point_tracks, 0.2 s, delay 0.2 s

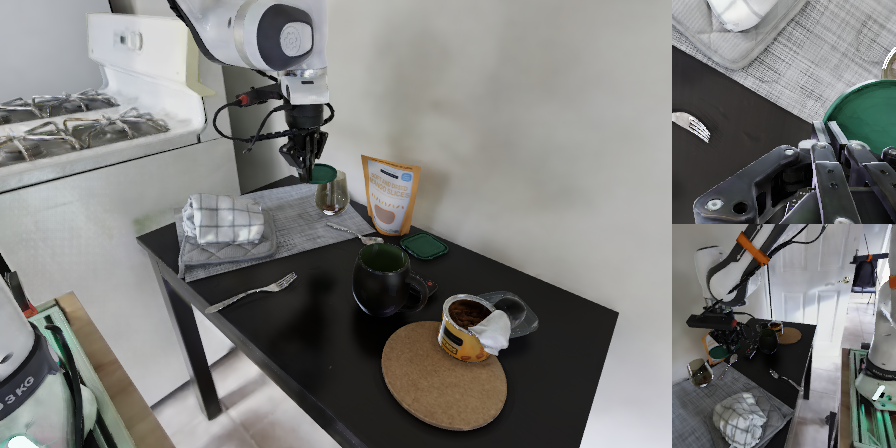R -64 -101 745, -3 83 56, 56 -46 69, 2. Camera 480, 1 -85 -53
0: (304.4, 119.6, 0.678)
1: (302.5, 178.0, 0.738)
2: (309.1, 174.2, 0.753)

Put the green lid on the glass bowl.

0: (321.7, 106.6, 0.758)
1: (319.5, 160.8, 0.815)
2: (324.8, 158.1, 0.829)
